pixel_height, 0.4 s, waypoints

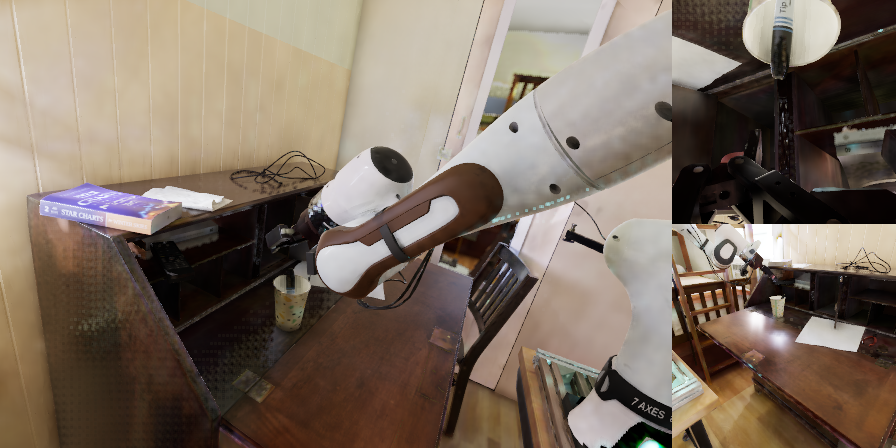R -48 300 653, -40 71 59, -83 -1 -55, 88. Camera 505, 6 33 94, 99 -17 0

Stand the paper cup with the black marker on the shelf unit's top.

R308287142504506501501
